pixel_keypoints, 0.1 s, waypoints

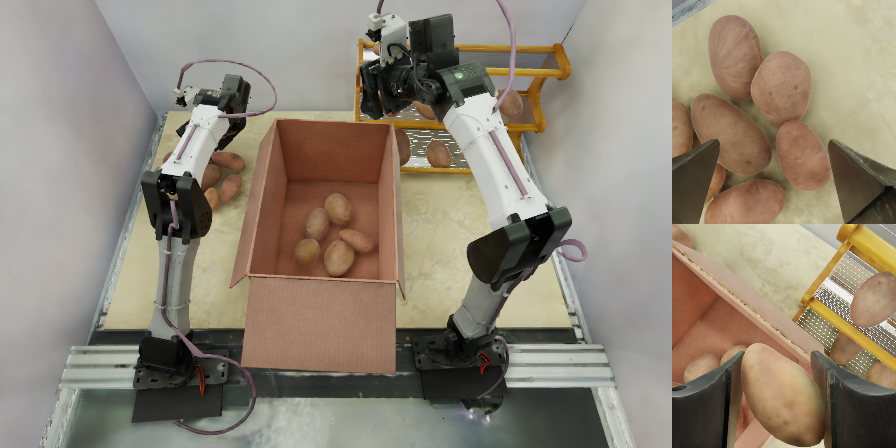R 80 -256 743, -50 -32 80, 80 -52 29, 51. L -341 -210 972, -69 1 73, 50 -72 48, 87. Camera 859, 1 -48 -88

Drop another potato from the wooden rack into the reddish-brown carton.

R579315486532312492545302477 L394371496387365498359405493
